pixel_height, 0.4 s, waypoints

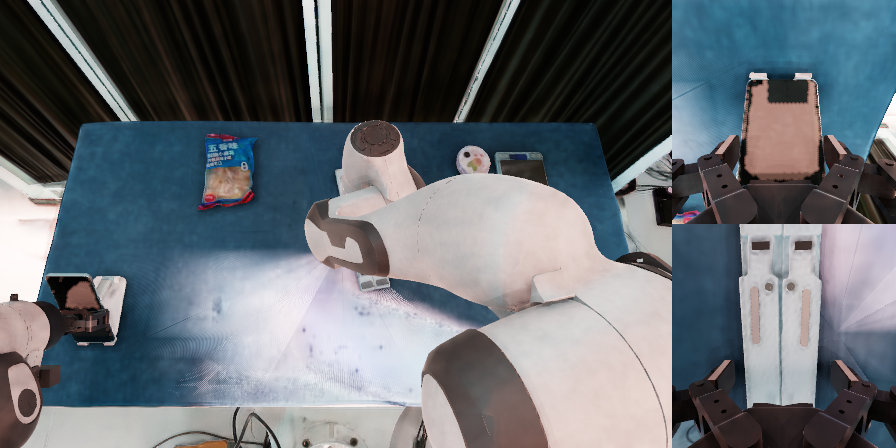R 59 854 346, 0 100 0, -98 0 -18, 85. L -440 788 149, -1 95 32, -100 -1 0, 73. Camera 870, 1 93 38, 100 -1 0

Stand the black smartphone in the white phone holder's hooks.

R363226018500499500500 L080315082500500500512
